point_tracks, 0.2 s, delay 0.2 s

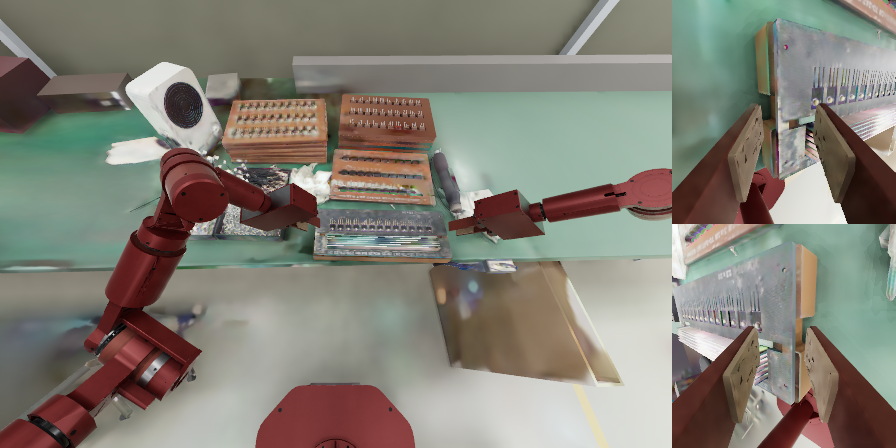R 293 9 549, -61 21 77, 78 33 53, 27. L -63 0 549, 52 27 81, 85 -24 -47, 30. Base. Head 0 61. Camera 547, 0 -49 -87
0: (519.1, 216.0, 0.457)
1: (453.2, 224.8, 0.536)
2: (462.9, 231.0, 0.561)
10: (272.5, 207.5, 0.452)
11: (318.3, 221.4, 0.538)
12: (301.9, 226.3, 0.561)
base: (0.000, 0.000, 0.000)
head: (0.000, 1.063)

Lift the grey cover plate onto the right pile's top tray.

0: (513.2, 218.0, 0.464)
1: (449.1, 226.4, 0.544)
2: (458.7, 232.3, 0.568)
10: (277.4, 210.3, 0.460)
11: (321.8, 223.6, 0.545)
12: (305.5, 228.3, 0.568)
